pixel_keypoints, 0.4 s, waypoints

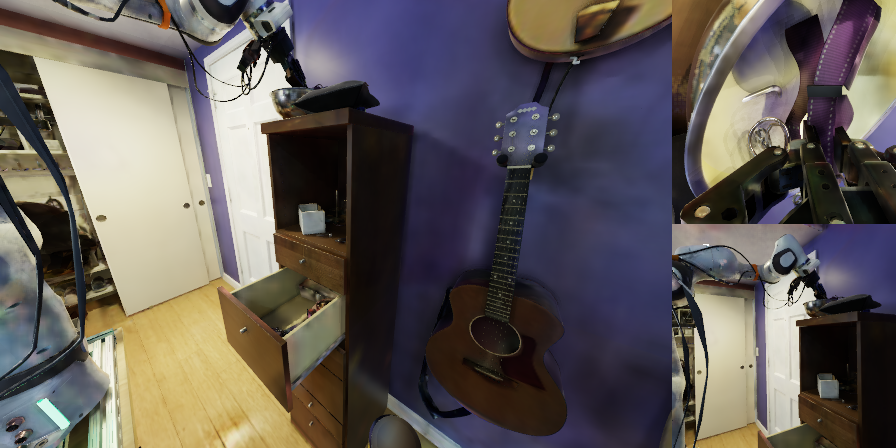R -90 -406 670, 47 53 71, -3 -79 61, 14. Camera 489, 0 -96 -30

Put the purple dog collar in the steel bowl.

R447246500471315486472302513
